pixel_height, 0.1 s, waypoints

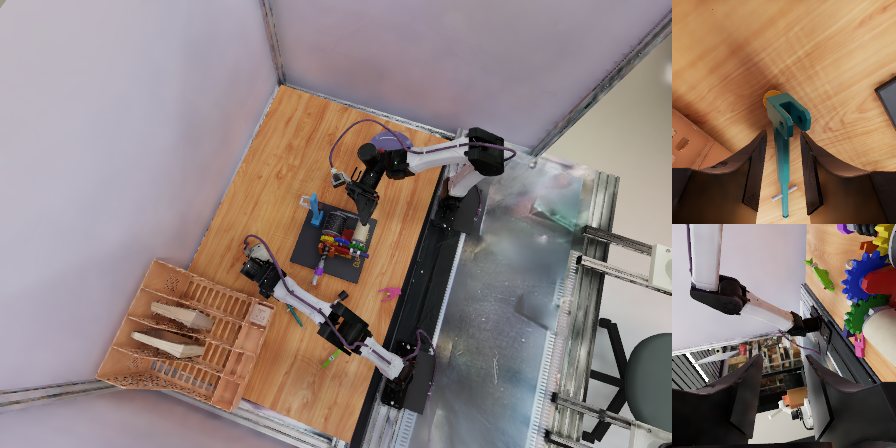R 80 1134 371, -46 17 -87, 11 98 14, 44. L -205 1326 210, -19 94 29, 84 0 55, 30. Camera 1349, 0 95 30, 100 0 0

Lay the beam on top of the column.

R363220216500500500501 L275284022500500499498
